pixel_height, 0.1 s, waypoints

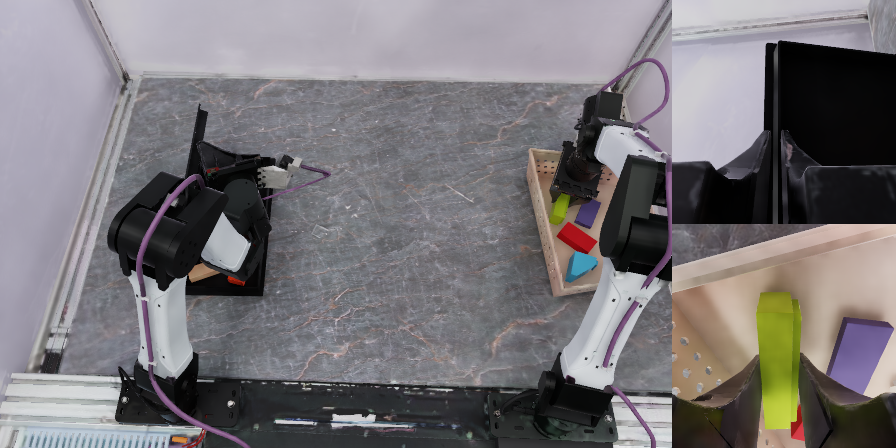R 437 929 588, 14 94 30, 92 -1 -38, 23. L -247 795 615, -35 -5 94, -12 99 0, 5. Camera 955, -1 87 50, 100 1 0

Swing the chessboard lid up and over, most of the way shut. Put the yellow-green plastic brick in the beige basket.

R563197027501499500498 L210149156500497495498
